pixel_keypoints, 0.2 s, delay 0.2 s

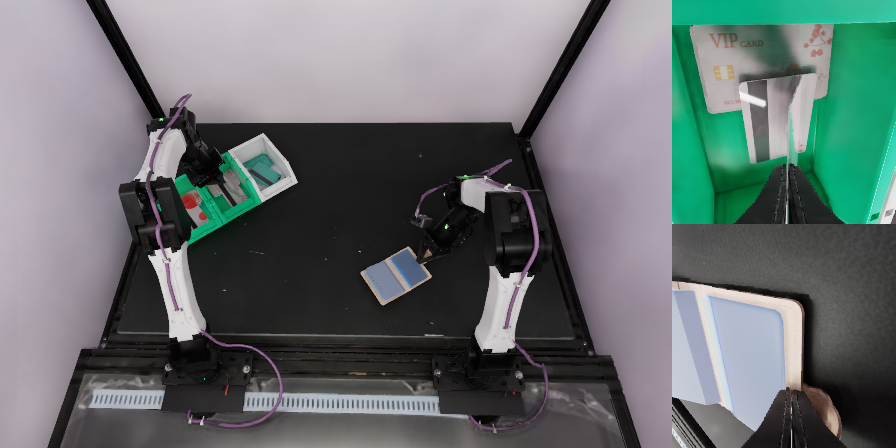R 223 92 1033, -48 68 56, 73 -5 69, 0. L -319 -121 1098, 28 34 90, 78 -62 0, 1. Camera 956, -2 -51 -86

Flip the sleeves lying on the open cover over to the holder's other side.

R613511507582558503586557504 L360406503388435502384438502
